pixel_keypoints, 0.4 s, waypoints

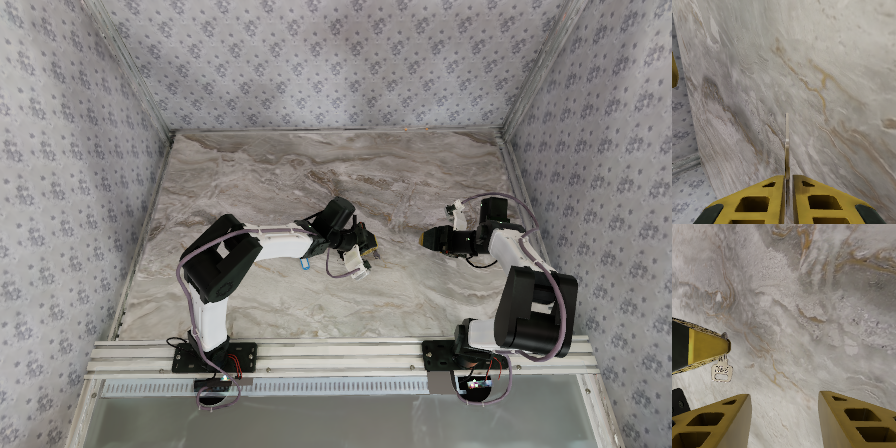R 237 49 964, -69 4 72, 71 23 67, 33. L 100 60 998, 76 20 62, -62 51 60, 1. Camera 947, -1 -51 -86

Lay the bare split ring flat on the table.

R636532492585527483597530492 L507530521535544523538541529
